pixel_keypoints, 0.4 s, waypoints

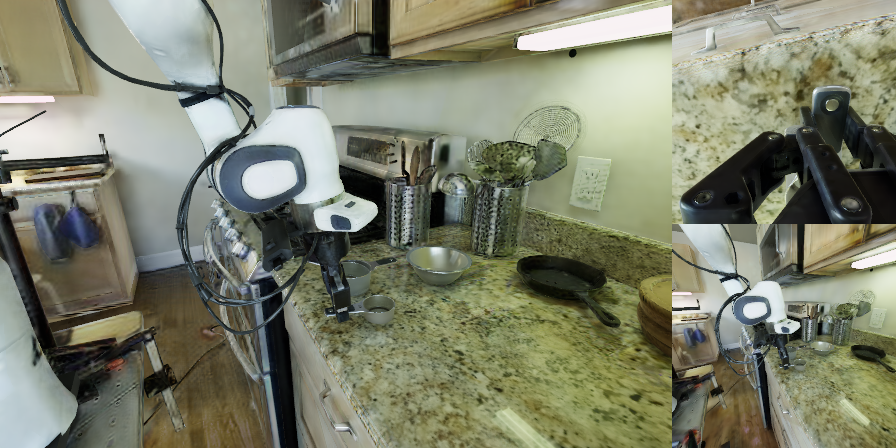R 8 153 593, 18 92 36, -21 -32 92, 25. Camera 374, -4 -94 -33

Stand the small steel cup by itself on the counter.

R496546507514651487505618526
